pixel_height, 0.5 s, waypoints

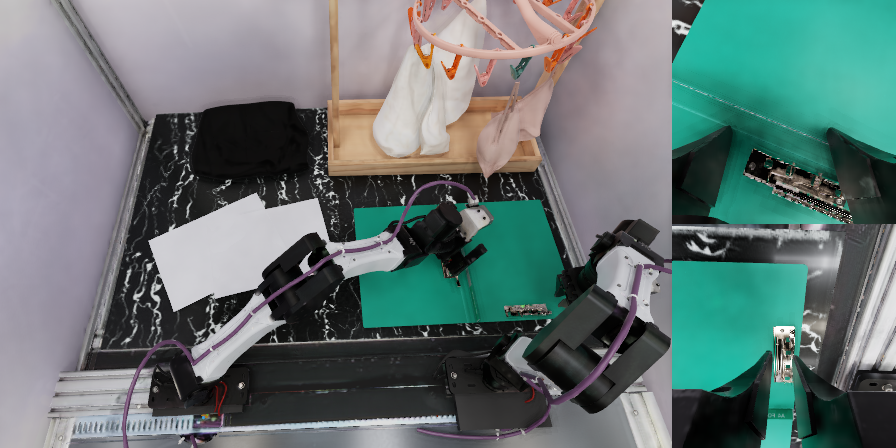R 479 825 262, 28 96 2, 7 -1 -100, 20. L 289 878 418, 76 54 35, 42 -1 -91, 91. Camera 899, -1 88 48, 100 1 0

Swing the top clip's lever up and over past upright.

R565299074500500500499 L461238050501500498501
